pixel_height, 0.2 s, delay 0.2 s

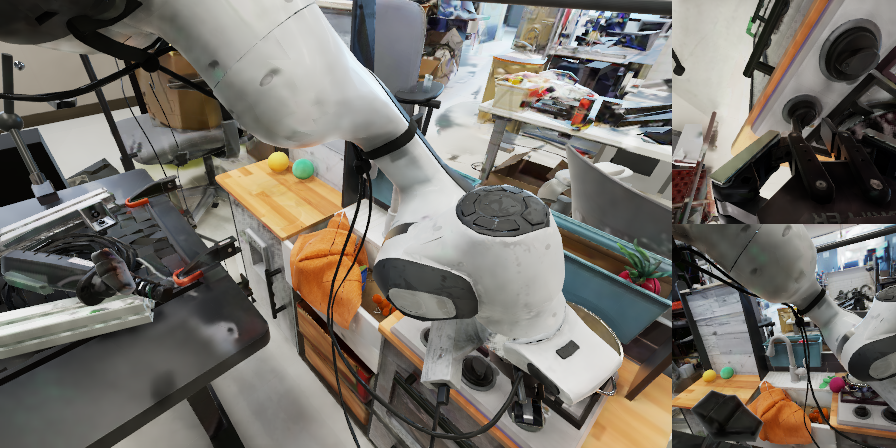R 272 475 228, 39 92 -2, 33 -12 94, 30. Camera 633, 0 60 80, 100 -1 0

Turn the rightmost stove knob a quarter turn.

R533403156500500500501
